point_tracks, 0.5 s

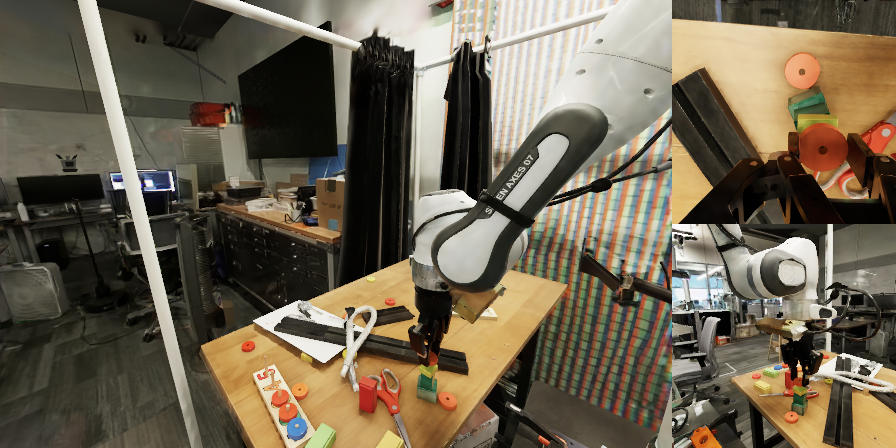R 197 276 573, 3 97 23, -73 18 -66, 36. Camera 511, -3 -97 -24
0: (432.6, 303.4, 0.546)
1: (436.2, 348.6, 0.592)
2: (422.9, 361.9, 0.555)

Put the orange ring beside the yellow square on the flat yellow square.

0: (433.9, 308.8, 0.546)
1: (433.1, 357.6, 0.581)
2: (428.3, 362.5, 0.567)
